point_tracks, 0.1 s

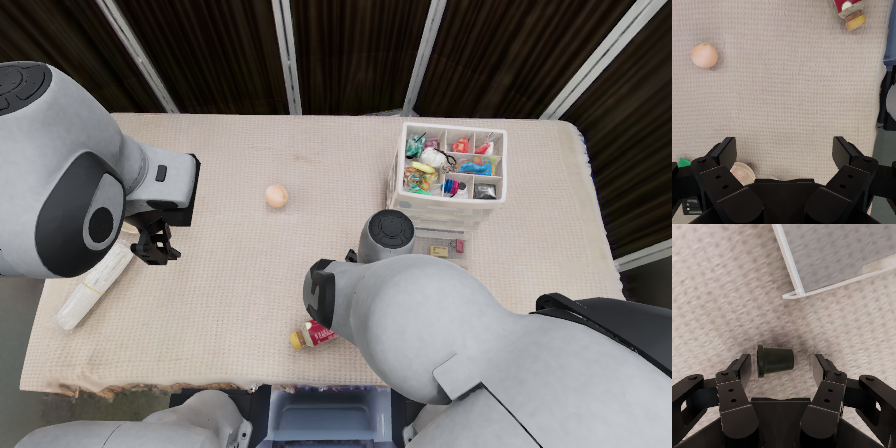R 86 123 849, 1 36 93, 89 42 -17, 56. L -258 6 590, 1 35 94, -1 94 -35, 85. Camera 860, -1 -36 -93
0: (377.6, 263.5, 0.737)
1: (358.0, 269.3, 0.856)
2: (387.2, 283.8, 0.843)
10: (140.5, 196.8, 0.478)
11: (172.8, 258.7, 0.572)
12: (183.4, 198.2, 0.609)

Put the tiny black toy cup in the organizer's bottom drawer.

0: (375.4, 261.0, 0.743)
1: (356.3, 267.7, 0.861)
2: (385.5, 281.7, 0.848)
